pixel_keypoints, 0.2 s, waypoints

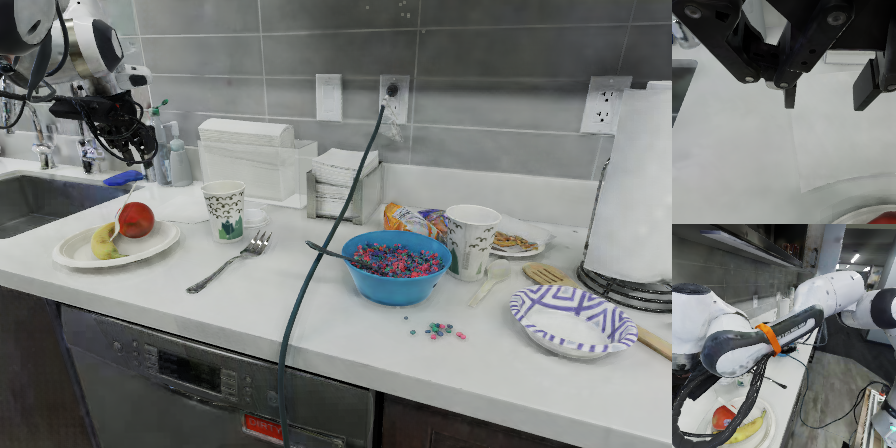R -451 -141 943, 7 78 62, 94 16 -30, 48. Camera 366, -1 -92 -39

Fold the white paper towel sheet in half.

R292356541300423540325429536
